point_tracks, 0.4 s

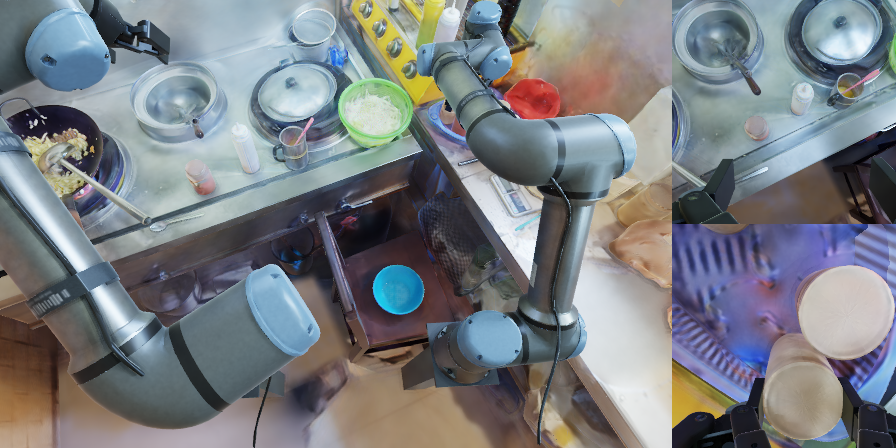R 374 -390 1218, 1 45 89, -50 78 -38, 50. L -341 -289 659, 3 -1 100, 100 3 -3, 88. Camera 999, -1 -46 -89
0: (462.9, 73.1, 1.110)
1: (456.1, 95.9, 1.231)
2: (447.9, 110.2, 1.204)
10: (94.8, 22.3, 0.539)
11: (171.2, 59.2, 0.657)
12: (110.7, 58.1, 0.661)

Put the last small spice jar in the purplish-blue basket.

0: (463.0, 73.6, 1.112)
1: (453.9, 100.5, 1.225)
2: (450.4, 106.6, 1.213)
10: (94.8, 22.3, 0.539)
11: (171.2, 59.2, 0.657)
12: (110.7, 58.0, 0.661)
